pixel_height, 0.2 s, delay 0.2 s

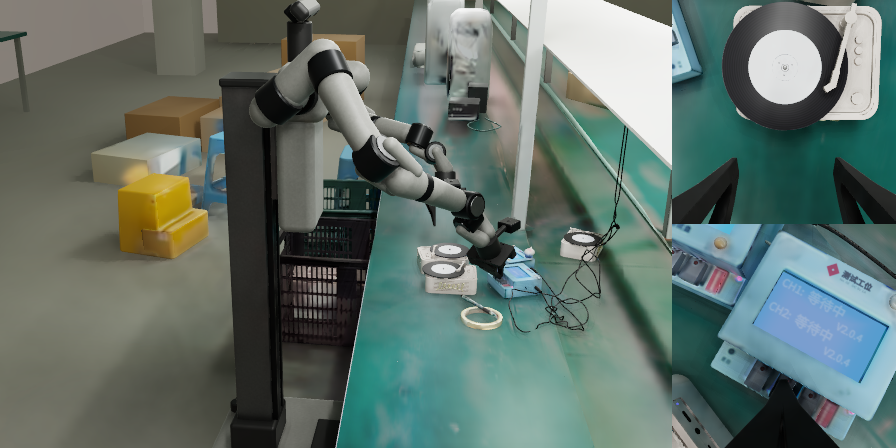R 403 793 1811, 39 85 36, 69 -1 -72, 0. L 298 738 2039, 1 92 -38, -100 0 -4, 60. Base. Camera 840, 0 34 94, 100 0 0

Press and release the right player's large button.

R488263075502496501500 L446222102500500500499 B500500500
